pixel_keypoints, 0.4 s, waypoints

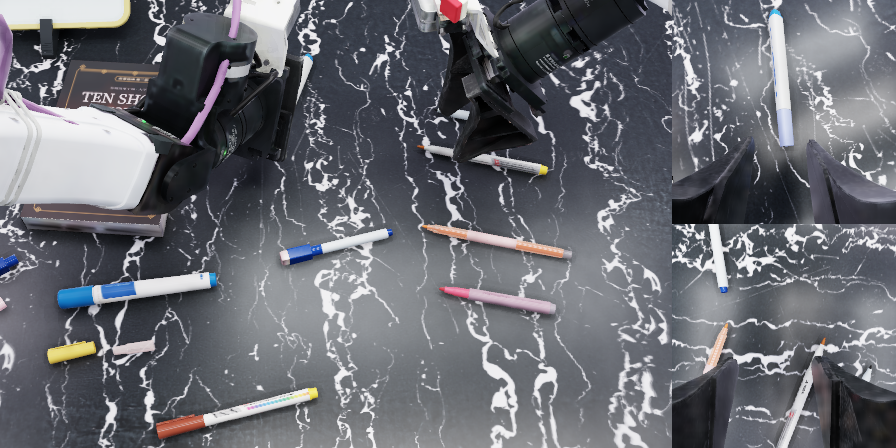R 110 -94 778, -75 45 49, -16 -84 52, 49. L -69 -115 839, 30 -43 85, 93 32 -17, 36. Camera 701, 1 -54 -84

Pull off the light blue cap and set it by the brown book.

R718245505619401497597313502 L402394515468330513411313511
